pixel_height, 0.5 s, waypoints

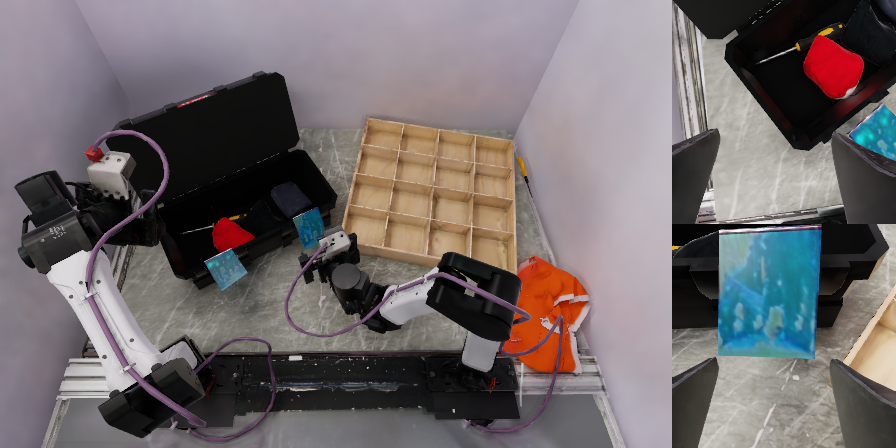R -26 860 451, -44 15 89, 89 -3 44, 84. L -370 670 407, 11 64 76, 99 0 -14, 85. Camera 956, 1 86 52, 100 -1 0

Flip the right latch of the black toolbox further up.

R313237119504498508501 L139222287500500500501
